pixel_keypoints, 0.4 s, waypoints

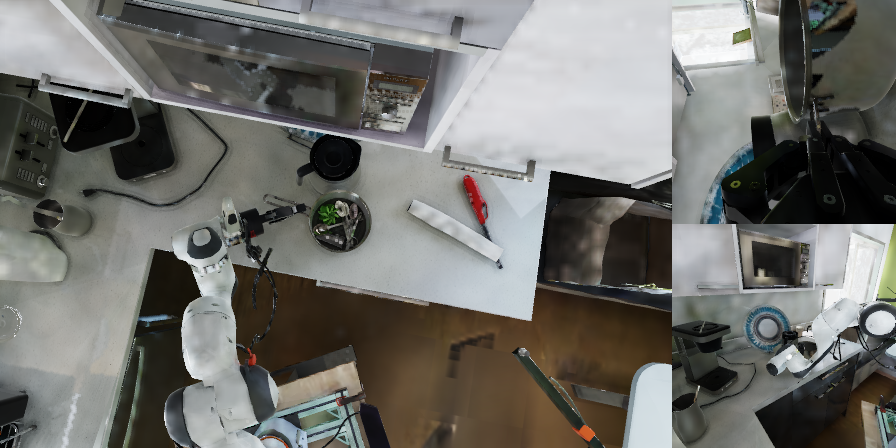R -96 -43 1380, 94 -29 19, -17 9 98, 5. Camera 1467, 0 -14 -99

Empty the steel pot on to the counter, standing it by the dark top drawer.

R423497492466478494466479488
